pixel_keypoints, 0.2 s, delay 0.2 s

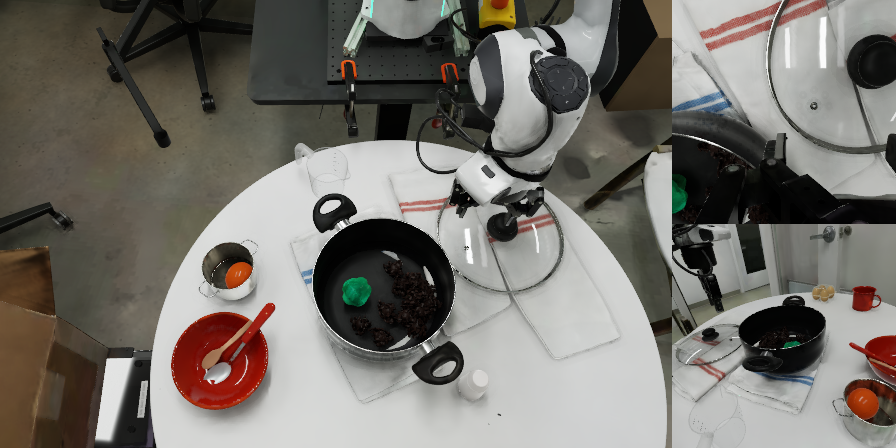R 251 -12 896, 1 42 91, 98 16 -8, 70. Camera 947, 0 -45 -89

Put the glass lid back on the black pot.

R696438567649490553697489562
